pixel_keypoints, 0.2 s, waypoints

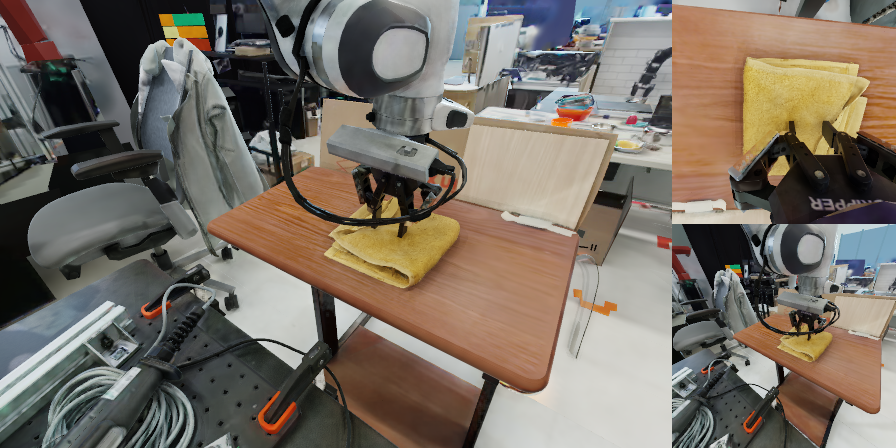R 88 3 547, -3 82 57, -83 -34 45, 44. Camera 336, -6 -84 -54

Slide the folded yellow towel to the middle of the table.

R546389576554492574526475567
